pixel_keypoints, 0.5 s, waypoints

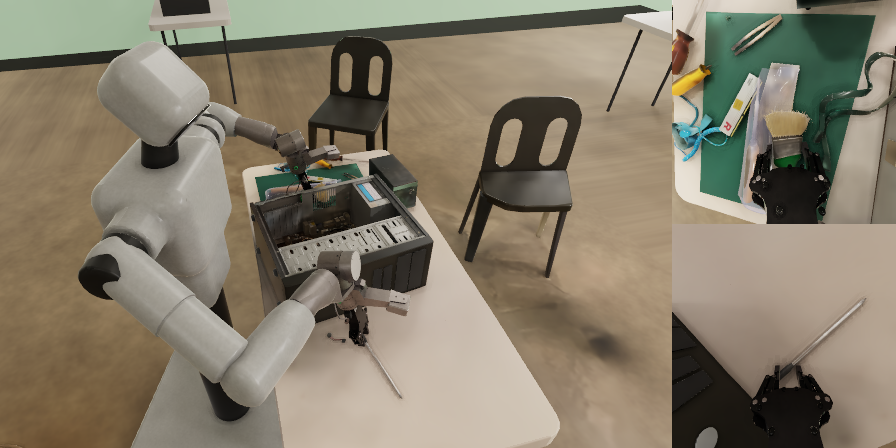R 69 286 1126, 25 75 62, -30 66 -69, 29. L -95 -105 1579, 20 58 79, 40 69 -61, 54. Camera 959, -1 -77 -64

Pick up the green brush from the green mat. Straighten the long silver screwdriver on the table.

R515625501526665492524674510 L465425500474462507471454491
